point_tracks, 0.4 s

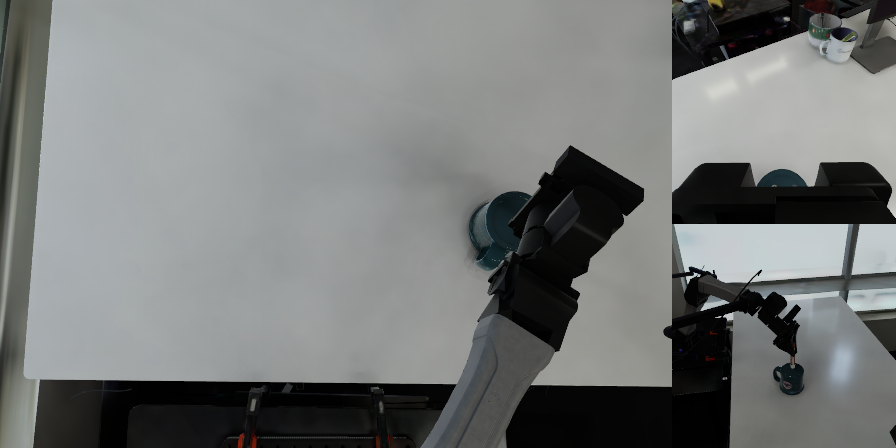R 288 -23 744, 43 -55 72, 84 54 -10, 16. Camera 915, 1 -17 -98
0: (527.4, 258.3, 0.658)
1: (531.4, 200.3, 0.745)
2: (553.9, 214.0, 0.742)

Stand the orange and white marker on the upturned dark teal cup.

0: (521.1, 260.5, 0.675)
1: (525.7, 206.4, 0.765)
2: (544.0, 217.6, 0.762)
